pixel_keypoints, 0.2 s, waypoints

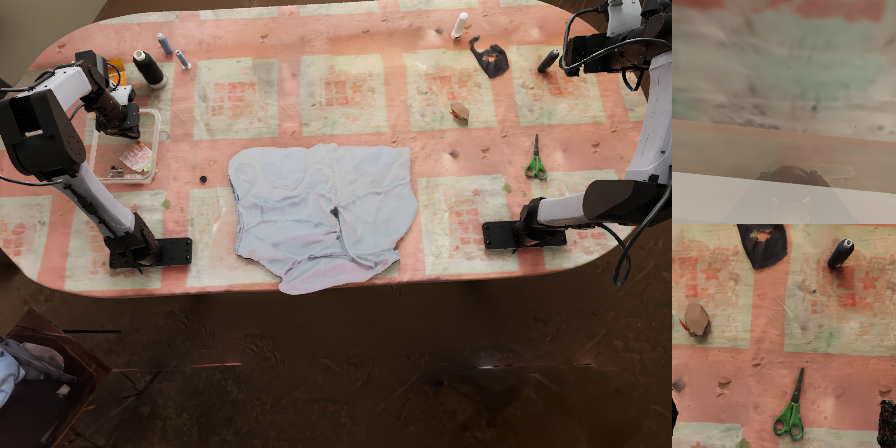R 494 -322 801, -1 -23 97, 100 -7 -1, 94. L -543 -242 1094, 1 28 96, 99 -12 2, 19. Camera 1010, -1 -25 -97

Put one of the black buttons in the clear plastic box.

R792239500 L274328495305363496293365496
